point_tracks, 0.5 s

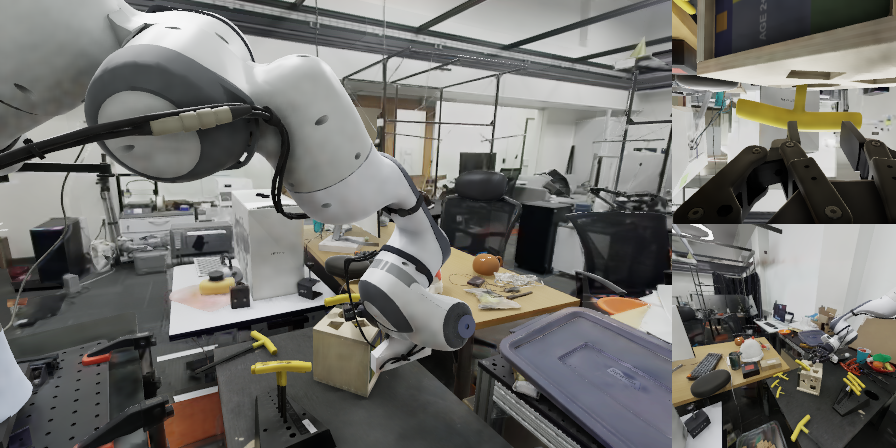R 47 198 793, -40 13 91, -91 10 -41, 38. Camera 547, 0 -98 -21
0: (380.9, 310.6, 0.684)
1: (365.5, 302.7, 0.805)
2: (344.6, 307.5, 0.781)

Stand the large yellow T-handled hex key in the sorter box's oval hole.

0: (386.7, 300.2, 0.653)
1: (369.4, 295.6, 0.773)
2: (347.6, 300.0, 0.748)
